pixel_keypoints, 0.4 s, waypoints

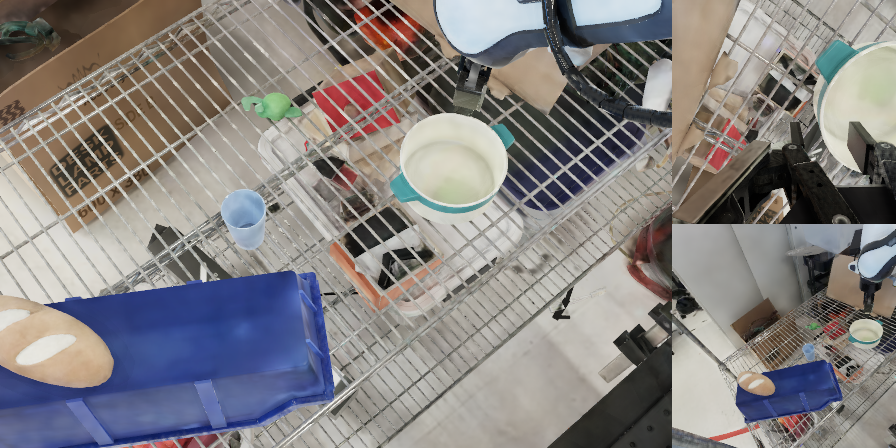R 152 -151 929, -2 48 88, -28 84 -47, 40. Camera 864, 0 -44 -90

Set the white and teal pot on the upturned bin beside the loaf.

R644256560632322553621384553
